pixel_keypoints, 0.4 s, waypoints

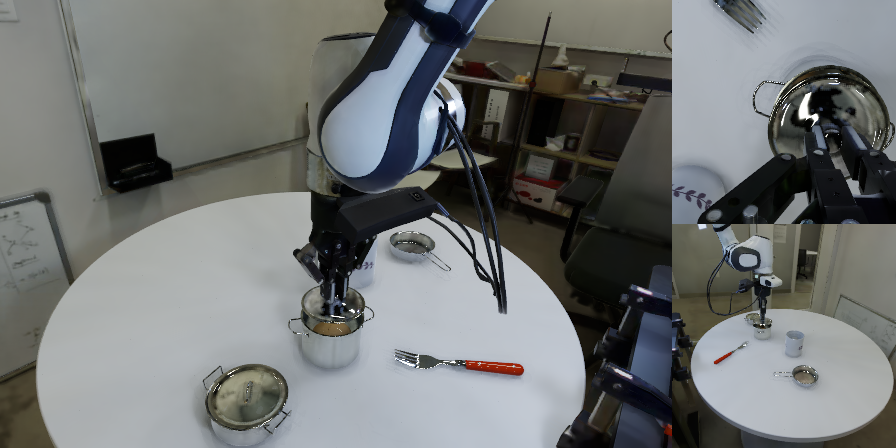R -3 98 634, -4 89 46, -79 25 -56, 18. Camera 488, 5 -89 -46

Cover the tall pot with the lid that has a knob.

R502507510502611502492618517
